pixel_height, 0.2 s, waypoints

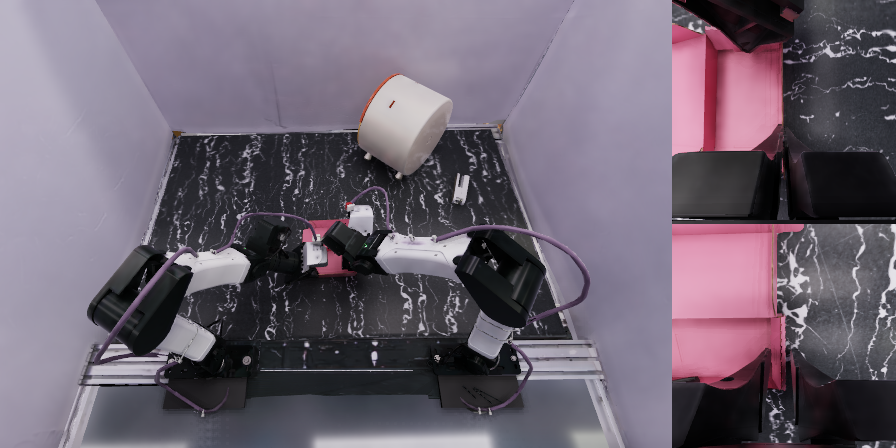R 47 824 384, -4 79 61, 100 1 5, 23. L -57 828 337, 81 58 6, 5 4 -100, 1. Camera 856, 0 86 51, 100 0 0

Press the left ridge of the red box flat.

R355256032500500501499 L316274028501500500499
